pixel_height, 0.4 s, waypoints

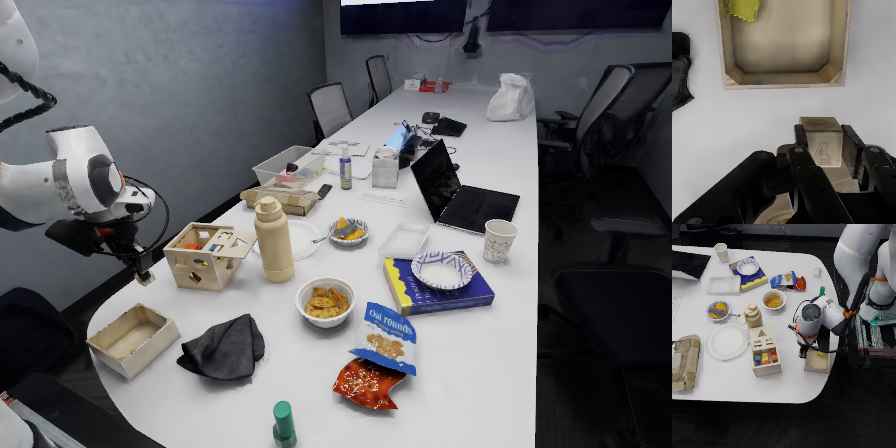R -481 488 591, -1 100 3, -87 -2 50, 29. Camera 649, -2 53 85, 100 4 0

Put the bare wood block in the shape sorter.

R159247194497561500471
